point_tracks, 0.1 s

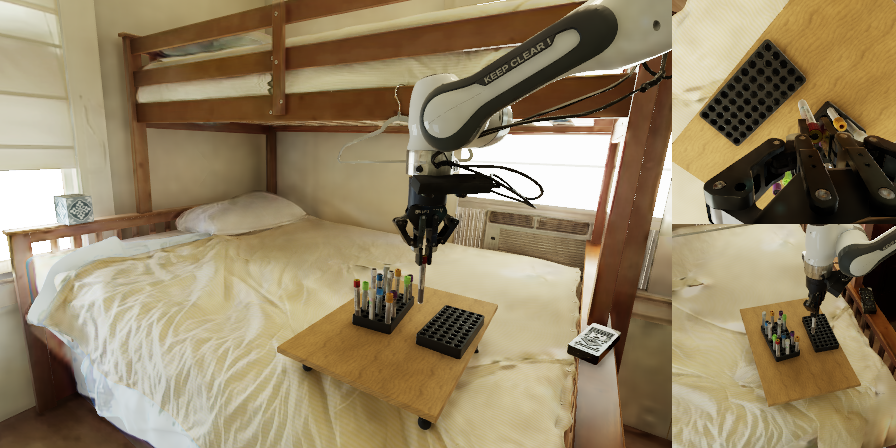R 179 70 740, 0 97 23, -99 3 -16, 16. Camera 617, 3 -98 -22
0: (427.1, 200.2, 0.713)
1: (431.8, 257.8, 0.743)
2: (415.1, 258.7, 0.737)

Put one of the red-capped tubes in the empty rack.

0: (431.9, 223.5, 0.703)
1: (431.7, 281.5, 0.730)
2: (422.3, 281.9, 0.727)
